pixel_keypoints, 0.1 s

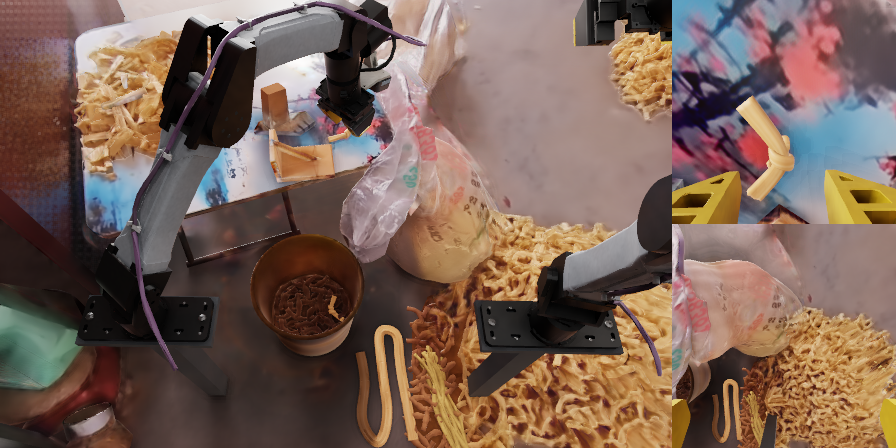R 372 -241 603, 4 1 100, 100 -1 -4, 93. L 22 -193 907, 8 44 89, 73 58 -35, 38. Camera 718, -1 -51 -86

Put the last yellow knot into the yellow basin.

R854149500 L506289508524367506499342508
